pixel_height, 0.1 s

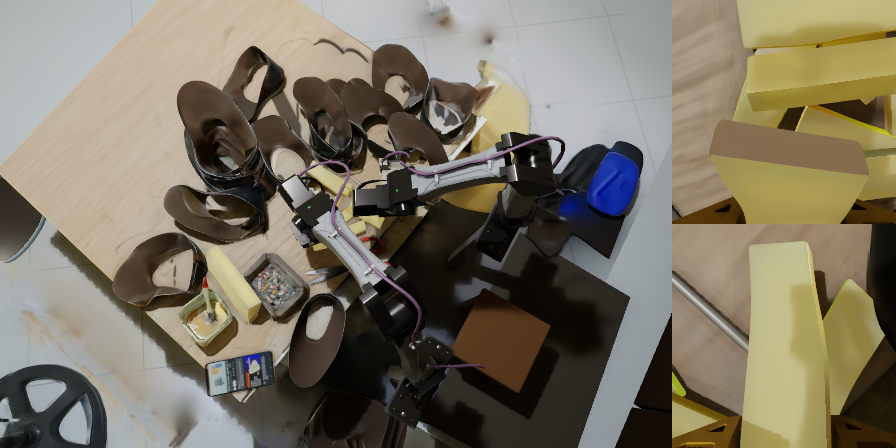R 132 1196 377, -1 96 29, 100 0 4, 30. L -49 1183 292, -4 100 7, 92 1 38, 28. Camera 1251, 0 97 26, 100 0 0

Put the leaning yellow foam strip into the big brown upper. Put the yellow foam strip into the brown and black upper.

R395196114499499500494 L315251112500515501495
